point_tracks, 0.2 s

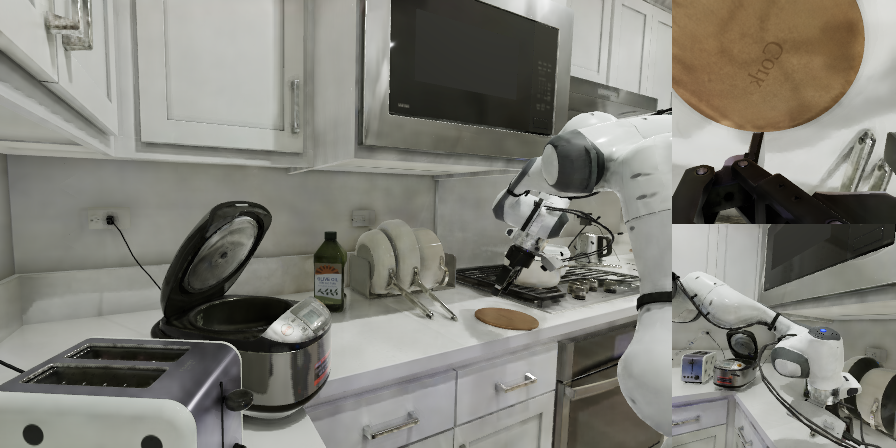R 520 221 1040, -33 90 30, -69 -1 -73, 86. Camera 392, 1 -100 -8
0: (517.4, 260.8, 1.004)
1: (503.9, 290.8, 1.078)
2: (493.2, 295.7, 1.001)

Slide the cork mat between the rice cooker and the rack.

0: (519.5, 268.9, 1.069)
1: (506.7, 296.7, 1.143)
2: (497.1, 301.8, 1.066)
